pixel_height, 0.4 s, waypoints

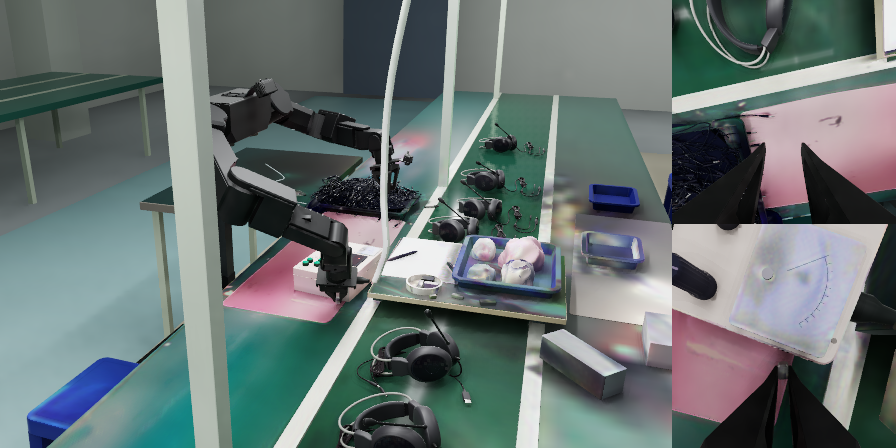R 5 782 1572, 3 91 41, 99 2 -11, 11. L 182 654 2148, 23 96 -13, -50 0 -87, 40. Camera 812, 0 34 94, 100 0 0

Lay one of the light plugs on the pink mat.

R338296038500502499494 L390188158500500500499
